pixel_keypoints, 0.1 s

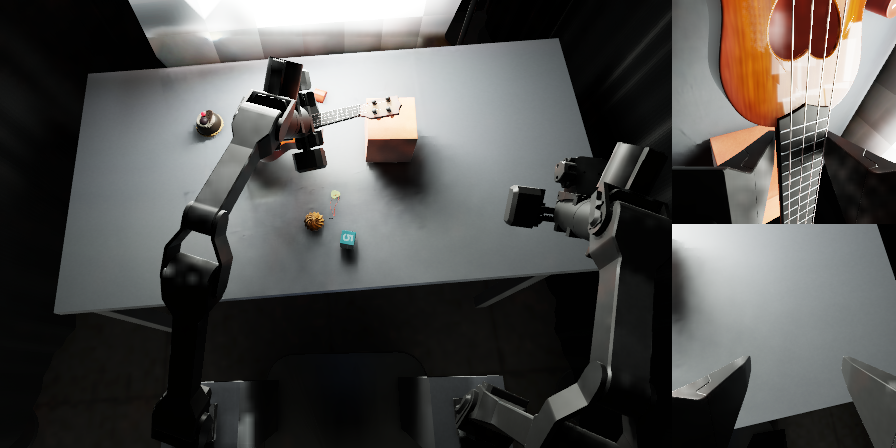R 364 -28 725, 8 -17 98, 99 13 -6, 60. L -37 -210 881, 38 -22 90, -20 -97 -15, 27. Camera 866, -2 -34 -94

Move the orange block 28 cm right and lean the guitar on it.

R748492500687471500738480500 L455349503481341505483356500
